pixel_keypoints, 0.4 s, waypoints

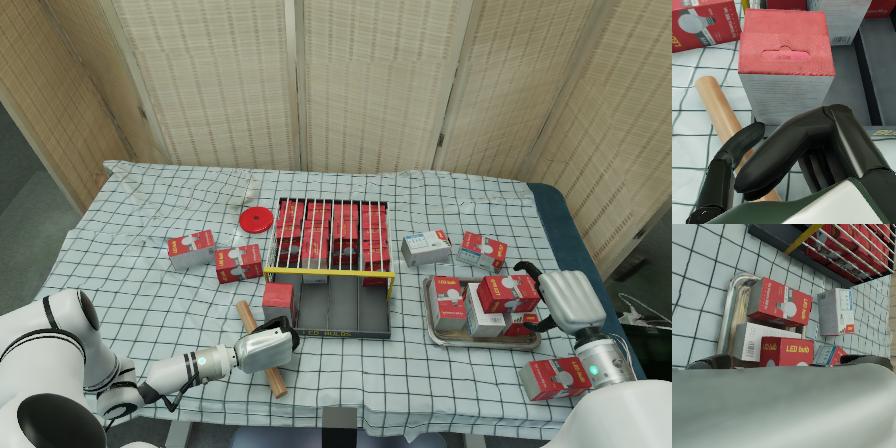R 359 139 747, -46 19 87, -11 -98 15, 96, tips -16 72 137, -24 156 139, -30 84 91, -39 83 66, -55 82 58. L -126 220 835, 2 -10 99, 100 3 -2, 33, tips 0 92 123, 18 121 146, 20 81 84, 34 84 73, 49 86 63. Camera 827, 2 -66 -75

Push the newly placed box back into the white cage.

Rr500500500 L434653546454627540434627540t500501498i500497499
